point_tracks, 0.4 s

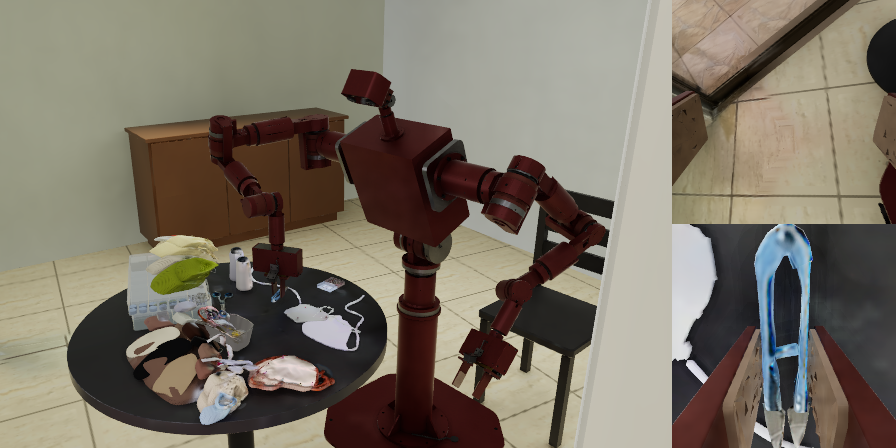R -171 202 1798, 0 94 34, -94 -12 31, 17. L 330 410 1512, -52 84 -16, -42 -9 90, 74. Base. Camera 850, 0 -94 -34
0: (277.4, 254.8, 1.756)
1: (284.3, 292.7, 1.792)
2: (273.0, 290.8, 1.803)
10: (490.5, 345.8, 1.531)
11: (456.2, 381.2, 1.555)
12: (479.3, 393.7, 1.470)
base: (0.000, 0.000, 0.000)

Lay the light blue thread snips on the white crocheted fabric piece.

0: (277.2, 254.4, 1.749)
1: (281.8, 292.1, 1.787)
2: (275.0, 291.1, 1.793)
10: (490.4, 345.8, 1.531)
11: (456.2, 381.2, 1.555)
12: (479.3, 393.7, 1.470)
